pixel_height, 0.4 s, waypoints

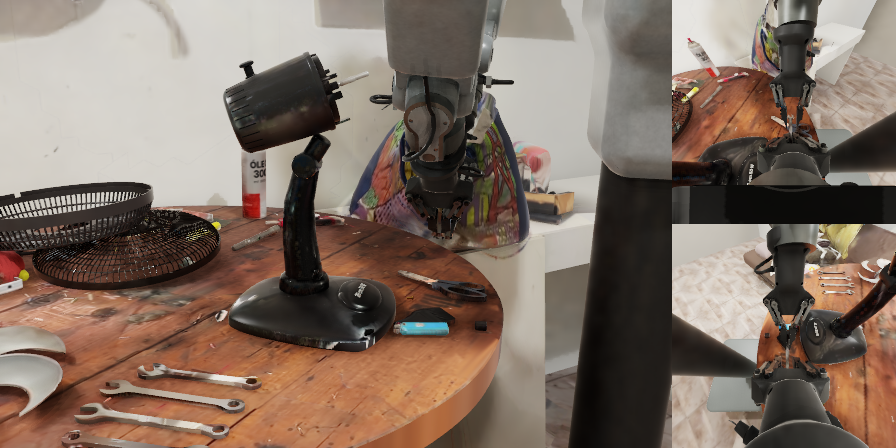R 168 303 1018, -11 87 -48, -97 0 22, 26. L 159 299 992, 14 79 60, 98 0 -22, 8. Camera 411, 0 28 96, 100 -1 0

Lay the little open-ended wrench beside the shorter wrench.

R441204144505500499501 L438235114501494500492
